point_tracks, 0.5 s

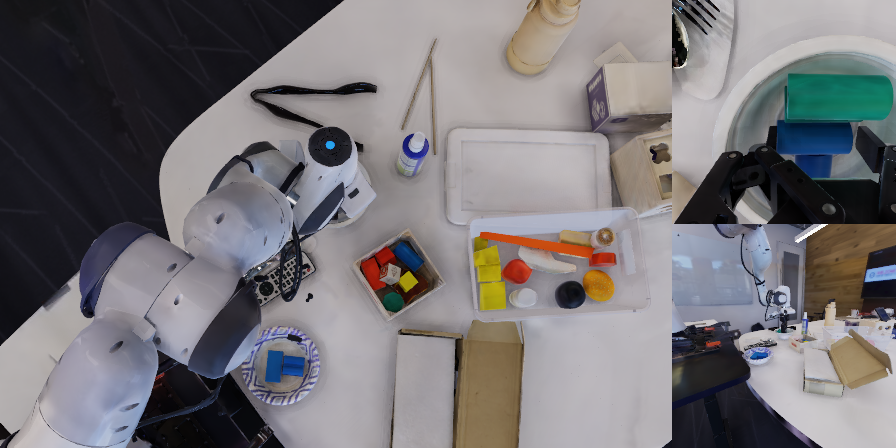R -6 -60 1440, 0 18 98, 7 -98 18, 71. Camera 1428, 0 -19 -98
0: (332.9, 180.2, 1.322)
1: (331.5, 216.4, 1.432)
2: (334.8, 173.0, 1.449)

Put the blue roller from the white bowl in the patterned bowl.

0: (332.5, 180.2, 1.322)
1: (332.0, 206.4, 1.435)
2: (333.7, 184.0, 1.444)
